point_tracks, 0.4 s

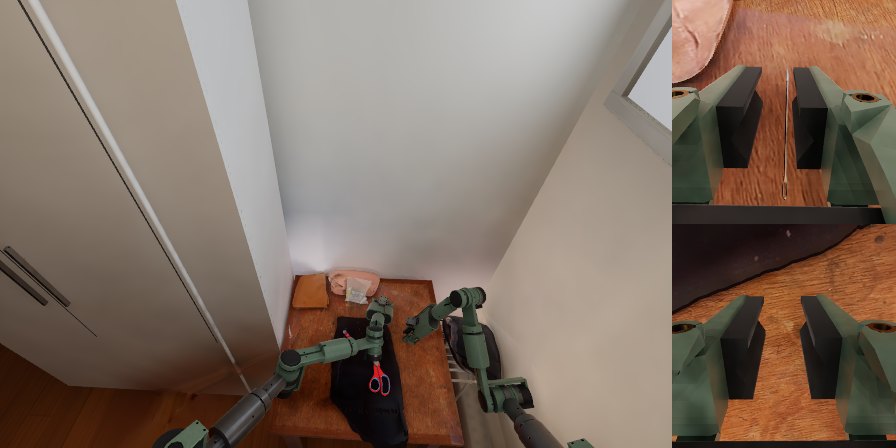R 272 430 1286, -33 59 74, 27 -69 67, 18. L 205 335 1446, 23 -8 97, 96 20 -21, 15. Camera 1299, -1 -70 -71
0: (422.9, 324.0, 1.197)
1: (406.1, 340.1, 1.273)
2: (407.3, 331.0, 1.298)
10: (380.7, 310.4, 1.330)
11: (387.4, 302.3, 1.442)
12: (379.3, 300.2, 1.450)

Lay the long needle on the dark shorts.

0: (422.8, 323.9, 1.197)
1: (406.0, 340.3, 1.272)
2: (407.3, 330.8, 1.299)
10: (380.9, 312.6, 1.337)
11: (387.9, 304.5, 1.450)
12: (379.4, 302.3, 1.458)
